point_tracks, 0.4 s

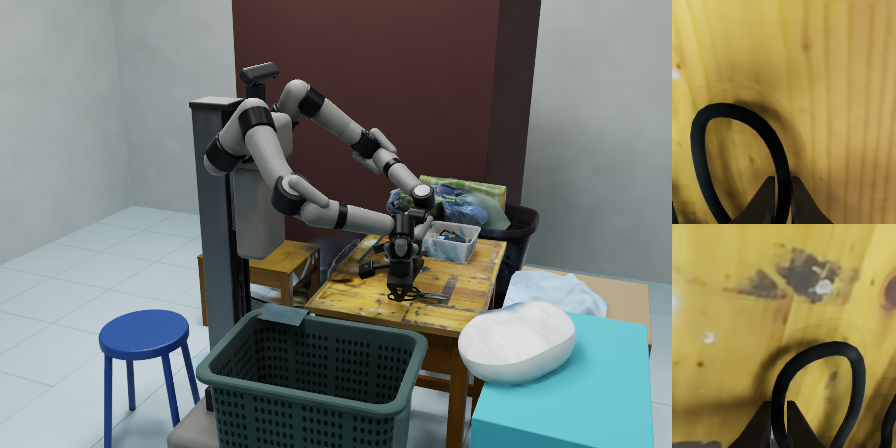R 172 199 1765, 3 83 56, 9 -56 82, 7. L 204 169 1854, -9 98 20, 43 -14 89, 7. Camera 815, 0 -94 -34
0: (400.4, 262.2, 1.698)
1: (399.2, 300.6, 1.754)
2: (399.4, 294.2, 1.776)
10: (412.4, 242.5, 1.830)
11: (409.3, 282.3, 1.866)
12: (406.2, 284.4, 1.842)

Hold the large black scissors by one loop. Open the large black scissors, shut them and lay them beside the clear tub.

0: (396.7, 260.5, 1.702)
1: (396.3, 298.2, 1.760)
2: (397.3, 293.5, 1.776)
10: (409.0, 241.6, 1.825)
11: (406.5, 281.8, 1.858)
12: (404.9, 283.6, 1.839)
